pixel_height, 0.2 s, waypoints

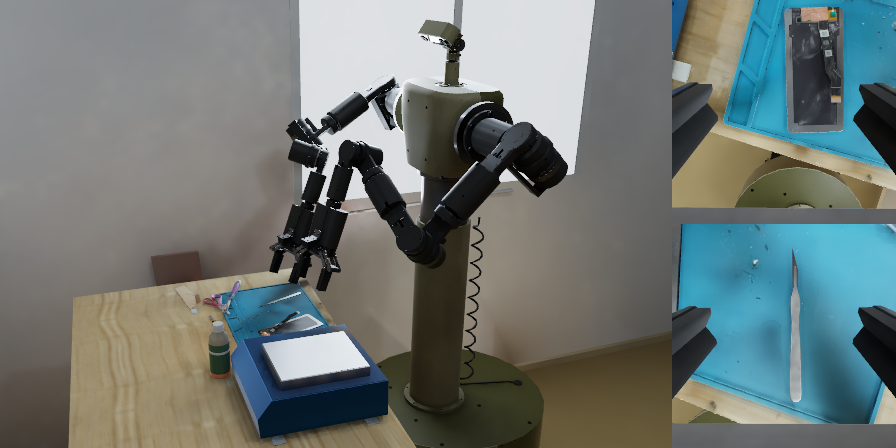R -146 787 1725, -33 90 -28, -63 1 78, 78. L -64 727 1559, -28 94 -20, -58 0 82, 78. Camera 859, 0 34 94, 100 0 0

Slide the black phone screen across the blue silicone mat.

R282279071501500500461 L306280133497499508500
